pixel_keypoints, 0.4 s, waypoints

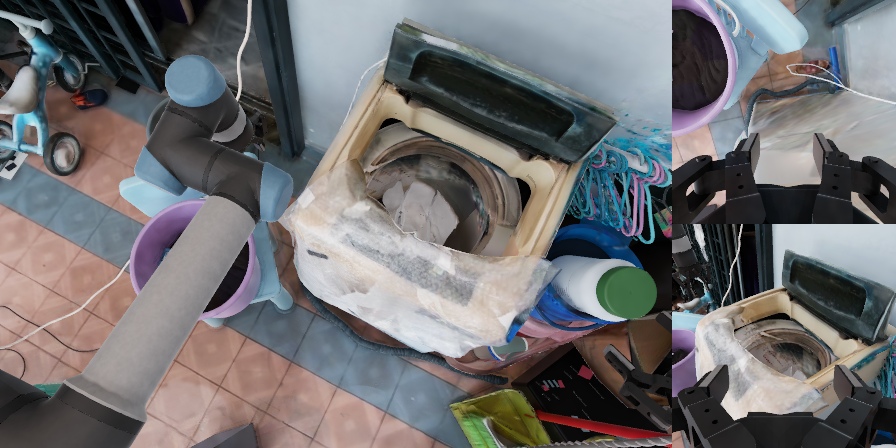R 406 149 572, -43 -63 65, 88 -45 15, 85. L -177 -142 880, 9 21 97, 60 -79 12, 44. Camera 1666, 0 -32 -95

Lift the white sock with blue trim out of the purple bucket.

R876787500769693500828637500 L358447583388457574367495568
